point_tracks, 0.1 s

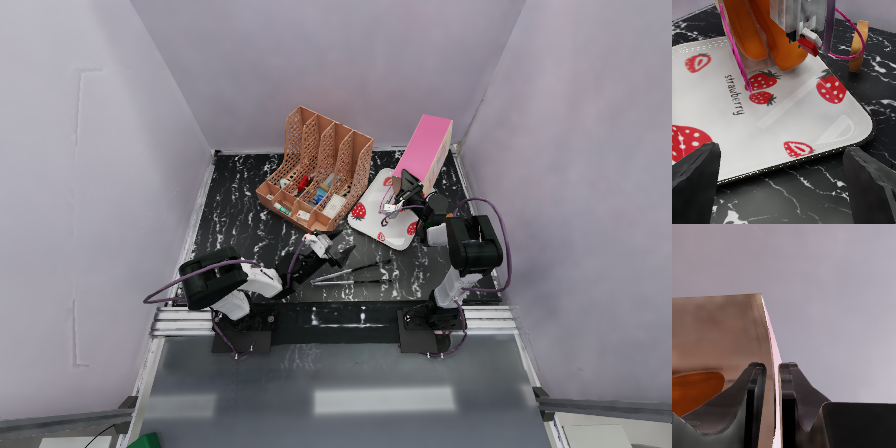R 230 -169 959, -59 -73 34, -16 -30 -94, 5. L 28 48 864, 76 -63 16, 64 67 -38, 61. Camera 951, -1 -51 -86
0: (427.3, 199.5, 0.918)
1: (402.6, 176.8, 0.971)
2: (403.0, 173.4, 0.947)
10: (315.4, 264.9, 0.845)
11: (353.7, 248.8, 0.849)
12: (336.7, 230.7, 0.879)

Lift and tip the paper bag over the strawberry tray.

0: (425.8, 199.3, 0.912)
1: (402.4, 174.2, 0.956)
2: (402.7, 171.8, 0.937)
10: (315.9, 265.0, 0.848)
11: (353.5, 247.3, 0.850)
12: (335.6, 229.8, 0.881)
